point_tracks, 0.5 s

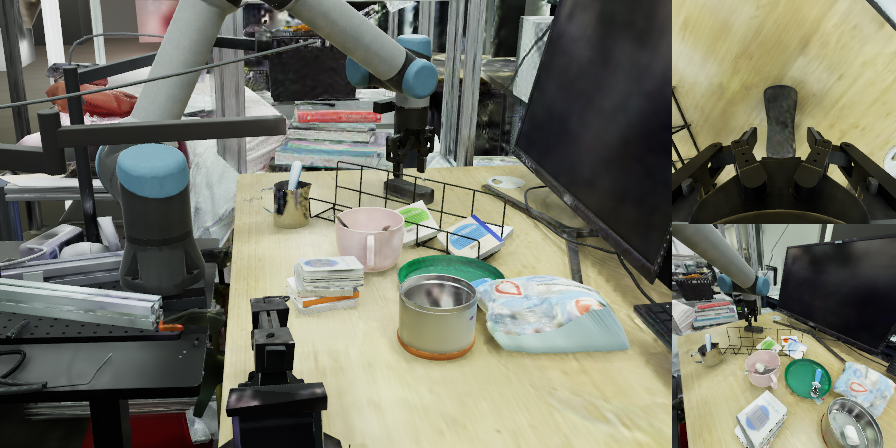R 169 -121 1721, 0 93 37, 75 -25 61, 67. Camera 586, 0 -93 -37
0: (411.6, 119.8, 1.676)
1: (396.6, 175.0, 1.694)
2: (422.7, 167.2, 1.747)

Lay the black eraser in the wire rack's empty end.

0: (410.8, 126.8, 1.681)
1: (395.7, 181.8, 1.698)
2: (421.7, 173.9, 1.752)
